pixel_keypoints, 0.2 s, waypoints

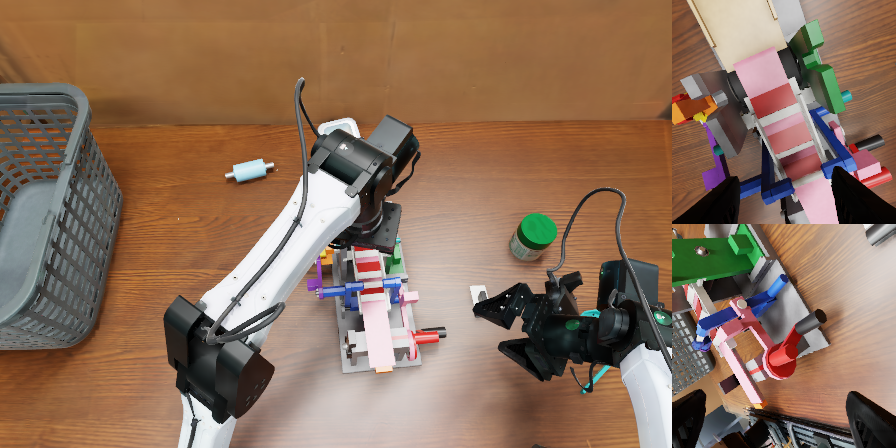R 238 156 699, -62 8 78, 56 74 37, 83. L 47 25 732, 10 36 93, 97 17 -18, 51. Camera 866, -1 -48 -88

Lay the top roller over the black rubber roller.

R739668500641620499673689501 L510446518540499515497476522
